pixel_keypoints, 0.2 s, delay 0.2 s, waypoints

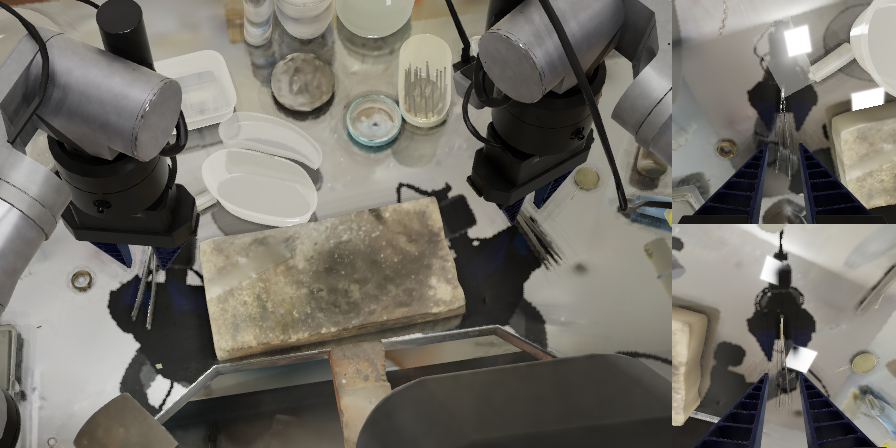R 189 -17 1078, 0 45 89, 85 -47 24, 32. L -186 35 1051, 0 44 90, 100 7 -4, 32. Camera 982, 0 -45 -89

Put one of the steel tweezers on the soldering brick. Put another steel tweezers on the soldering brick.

R704397509678492512693478505 L291477510323560509303559508
